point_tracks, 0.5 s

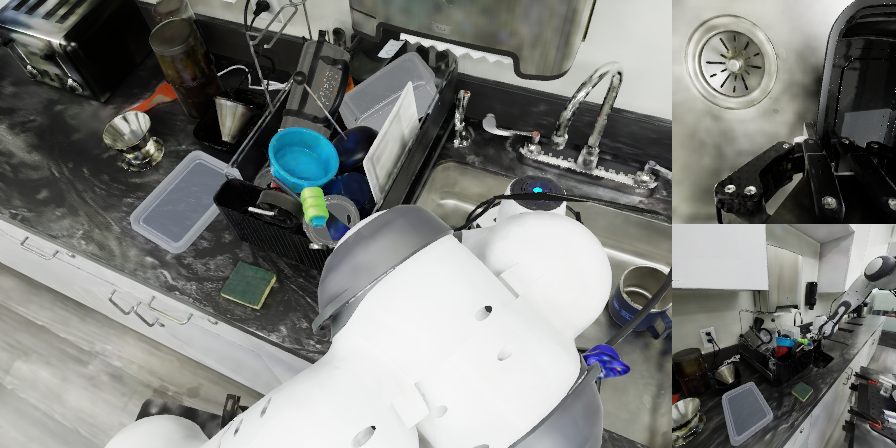R 309 141 1012, 14 53 84, -37 81 -46, 12. Camera 1046, -14 -53 -83
0: (514.7, 271.4, 0.912)
1: (508.2, 294.1, 1.020)
2: (504.2, 309.7, 1.005)

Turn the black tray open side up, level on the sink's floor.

0: (514.8, 270.9, 0.911)
1: (507.6, 296.8, 1.016)
2: (504.8, 306.5, 1.007)
